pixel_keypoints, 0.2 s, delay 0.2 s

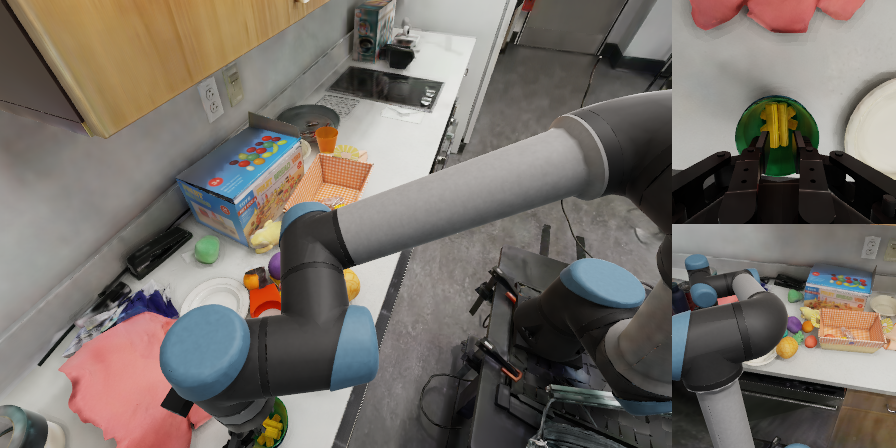R -116 301 494, 0 67 74, 31 -71 64, 22. Camera 685, 0 -67 -74

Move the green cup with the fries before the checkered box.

R425678543425763497438720514
